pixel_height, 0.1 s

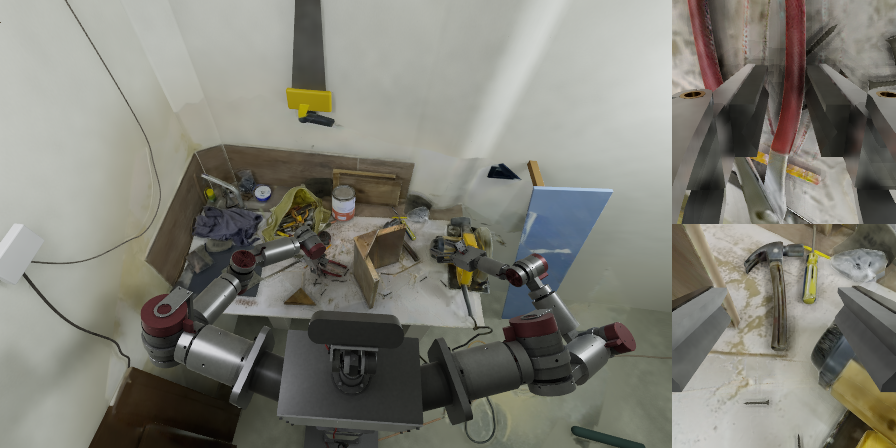R 390 1217 662, -40 65 65, 85 0 53, 59. L -72 1414 665, 14 99 8, -41 14 -90, 22. Camera 1441, -1 85 53, 100 1 0

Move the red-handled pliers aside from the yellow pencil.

R440247222500501500501 L322269023500500500499
